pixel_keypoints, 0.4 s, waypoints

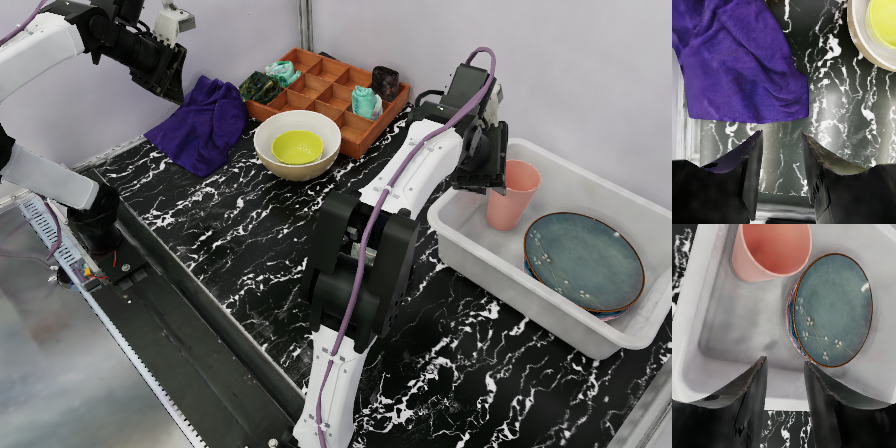R 256 -63 861, 58 11 81, 81 0 -58, 29. L -320 -260 1044, 44 11 89, 76 49 -43, 30. Camera 823, 0 -65 -76

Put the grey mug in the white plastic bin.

R592442507602479507632479510 L293271499347311501333299498
